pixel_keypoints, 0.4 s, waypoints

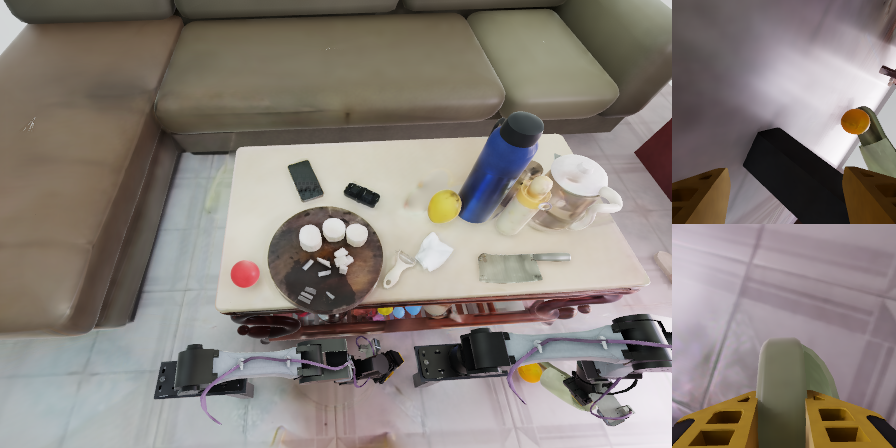R 734 508 931, 38 77 52, -90 44 1, 16. L 209 500 1124, 78 18 60, 48 -78 -39, 55. Camera 1290, 0 -53 -85

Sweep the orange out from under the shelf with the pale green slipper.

R756729491759756491753760492 L535716500566700498552722502
